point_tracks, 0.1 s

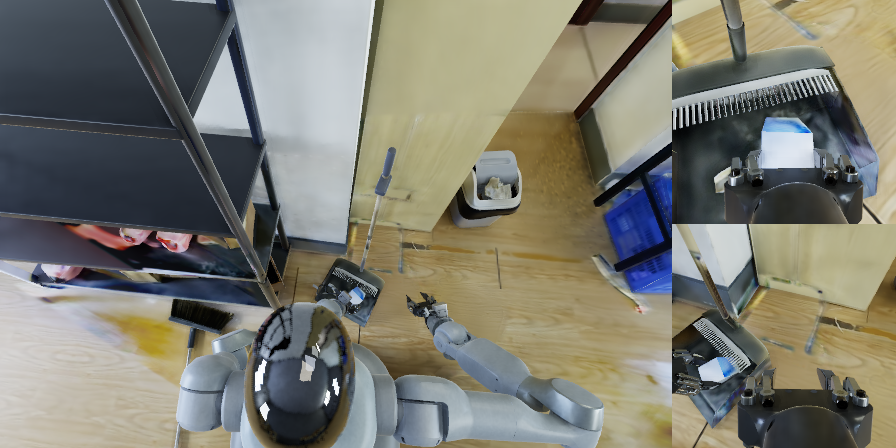R 297 270 1355, -17 -25 95, 97 -20 12, 53. L 76 327 1549, 35 3 93, 72 63 -29, 61. Camera 1565, 2 -44 -90
0: (427.4, 310.6, 1.241)
1: (405.1, 297.5, 1.351)
2: (423.4, 293.1, 1.360)
10: (344.4, 304.6, 1.436)
11: (360.6, 306.0, 1.537)
12: (346.8, 293.1, 1.560)

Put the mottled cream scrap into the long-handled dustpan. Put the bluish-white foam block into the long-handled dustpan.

0: (427.4, 310.6, 1.241)
1: (405.1, 297.4, 1.351)
2: (423.5, 293.0, 1.360)
10: (344.3, 304.2, 1.439)
11: (362.3, 307.3, 1.536)
12: (344.9, 291.0, 1.566)
